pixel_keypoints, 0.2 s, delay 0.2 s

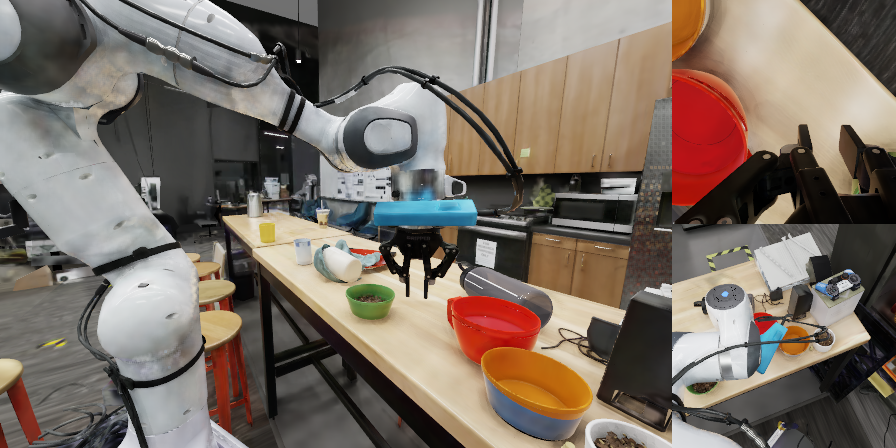R 148 121 493, 5 98 20, -95 -1 32, 28. Camera 320, -3 -99 -15

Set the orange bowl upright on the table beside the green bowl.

R659510257670635255637630258
